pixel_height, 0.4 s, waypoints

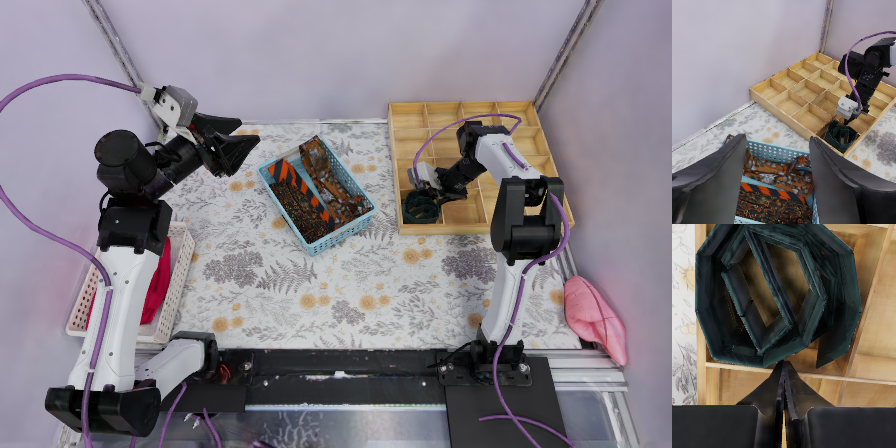R 251 892 578, -47 88 -1, -16 -7 99, 0. L -168 509 477, 71 -8 70, 70 -2 -71, 47. Camera 960, -2 87 50, 100 2 0

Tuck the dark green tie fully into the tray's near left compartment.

R456192116500500500513 L242130451500500500499
